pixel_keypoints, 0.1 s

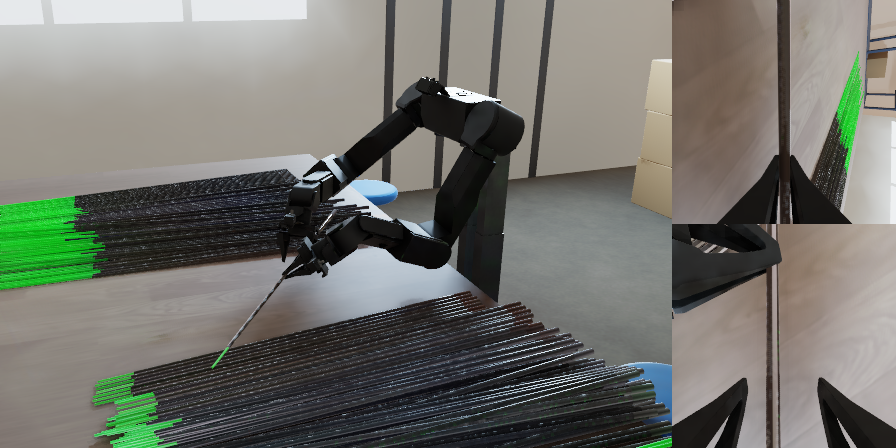R -111 93 1777, -14 98 -16, -97 -10 23, 55. L -123 126 1678, -84 53 15, -54 -83 -15, 8. Camera 805, 0 -94 -34

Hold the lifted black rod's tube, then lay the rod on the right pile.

R468490498477558497448554498 L491538500450571500455580499
